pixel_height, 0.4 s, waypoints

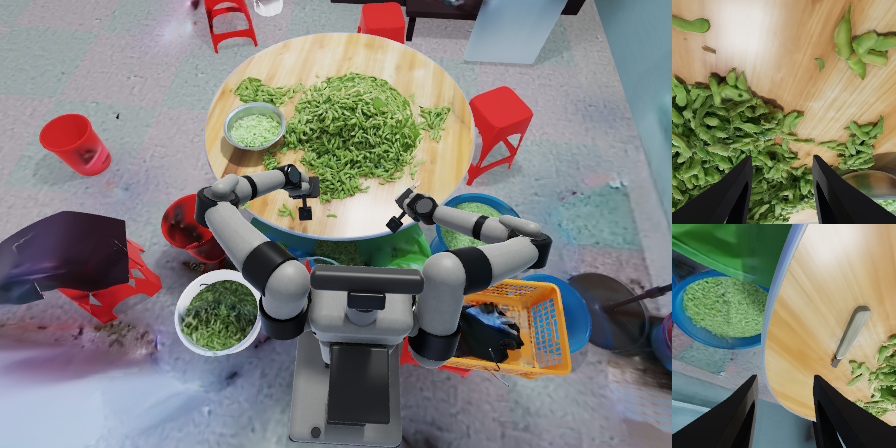R 271 1103 640, 25 91 33, -69 -8 72, 35. L -104 1085 699, -2 93 38, -100 1 -6, 38. Camera 1219, 0 88 47, 100 0 0

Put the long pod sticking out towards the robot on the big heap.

R414209116500501499502 L304193133499500500502
